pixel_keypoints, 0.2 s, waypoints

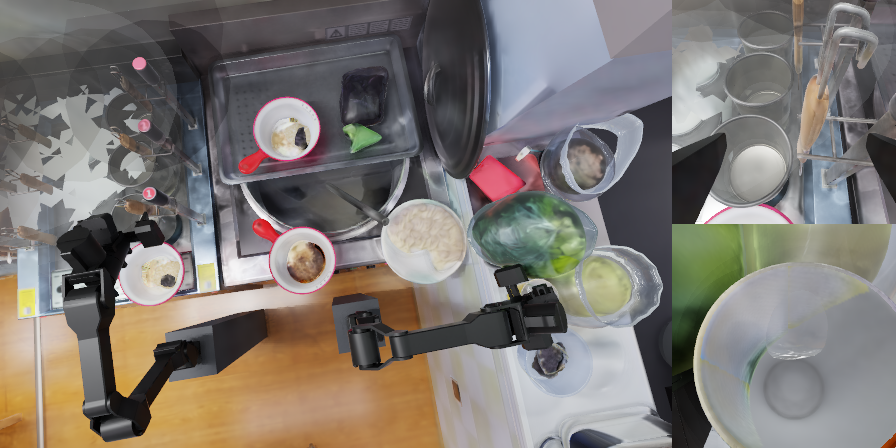R 465 179 893, 67 -11 73, 32 94 -15, 86. L -491 -9 878, -15 -64 75, 98 -19 3, 85. Camera 1146, 0 -16 -99

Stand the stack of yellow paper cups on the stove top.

R678633500686582499701642501 L276548500314488500269500500
